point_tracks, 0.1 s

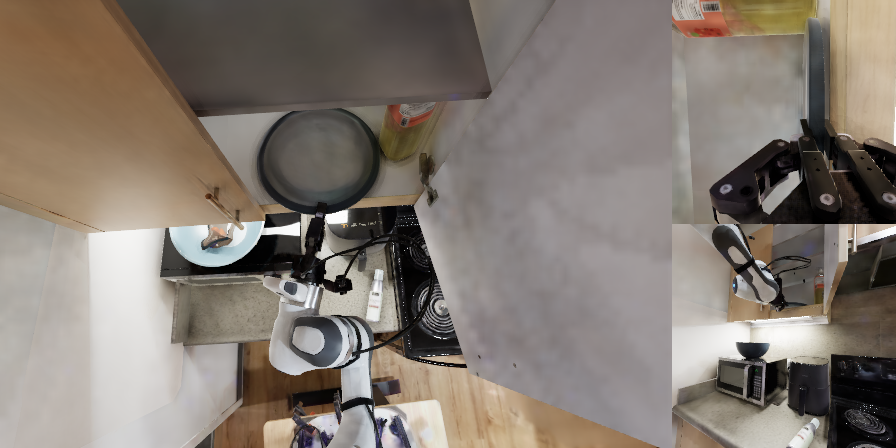R -32 -34 723, 21 -95 21, 1 22 98, 15. Camera 1351, 0 -29 -96
0: (309.8, 260.8, 0.697)
1: (321.4, 207.2, 0.706)
2: (322.2, 211.2, 0.740)

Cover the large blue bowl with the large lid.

0: (308.0, 263.7, 0.691)
1: (319.9, 210.2, 0.702)
2: (320.2, 212.1, 0.722)
